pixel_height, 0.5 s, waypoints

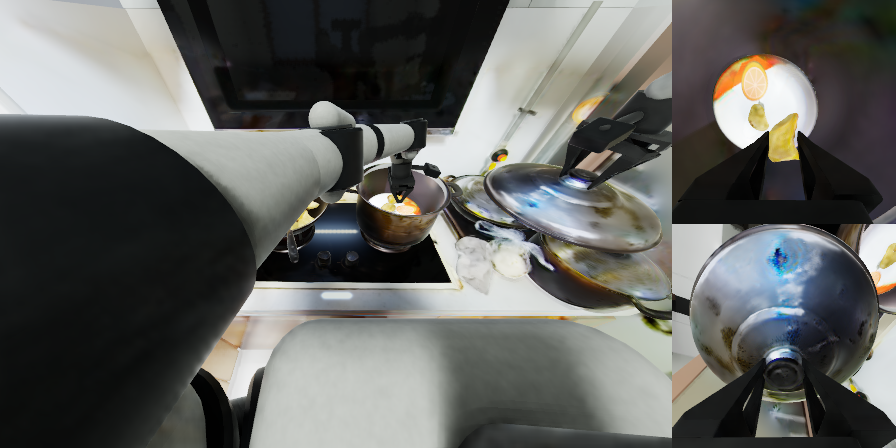R 470 195 318, 0 100 0, -34 0 94, 42. L 211 388 510, 16 99 0, -6 1 -100, 34. Base. Camera 561, 0 71 70, 100 0 0

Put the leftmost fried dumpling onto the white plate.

R580178365500500500458 L394215093499501500499 B500500500
